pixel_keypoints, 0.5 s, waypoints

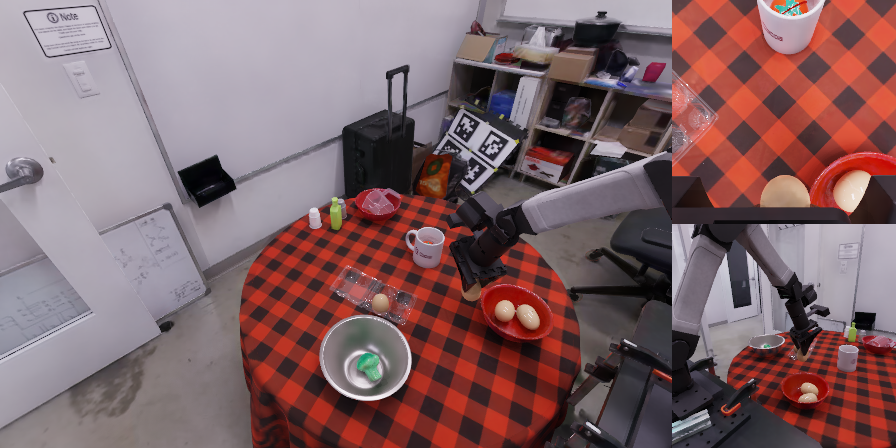R 325 147 793, -4 48 88, 97 -21 16, 40. Camera 761, -5 -78 -63

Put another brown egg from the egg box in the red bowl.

R735580452689621444704606457
